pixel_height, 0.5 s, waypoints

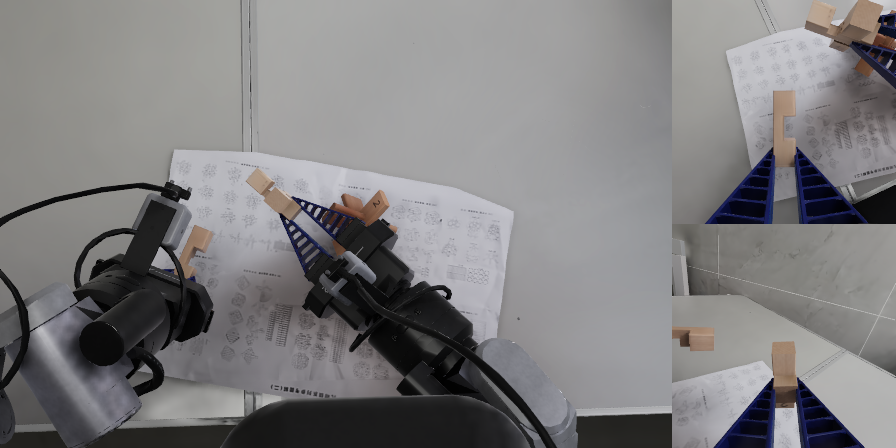R -48 1008 221, -72 9 68, 66 -21 72, 19. L -165 1000 146, 19 89 41, 93 -3 -36, 19. Camera 1129, 0 98 20, 100 0 0

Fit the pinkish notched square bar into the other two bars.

R291210121500500500481 L233211182504541502481
